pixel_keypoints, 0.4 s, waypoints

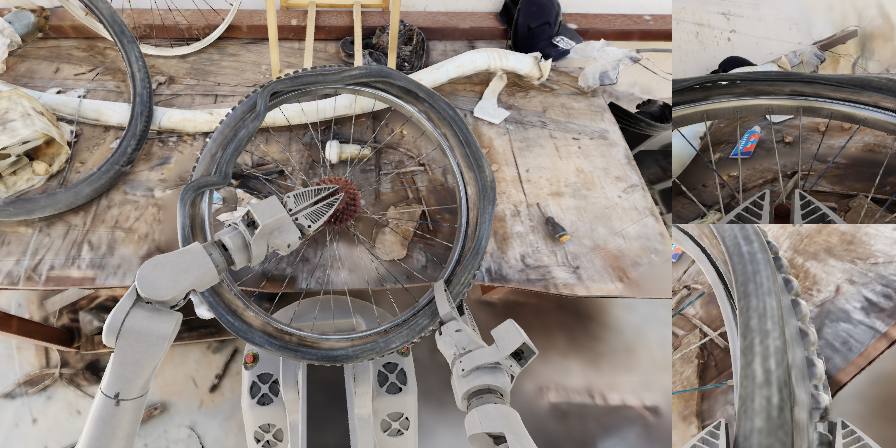R 239 150 697, 9 -44 89, 72 65 25, 58. L -3 -58 664, 75 -44 50, 58 80 -17, 10. Base. Camera 760, 0 -41 -91

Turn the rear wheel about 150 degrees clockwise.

R614692493588596487620650500 L449496499502463500496450498 B500500500
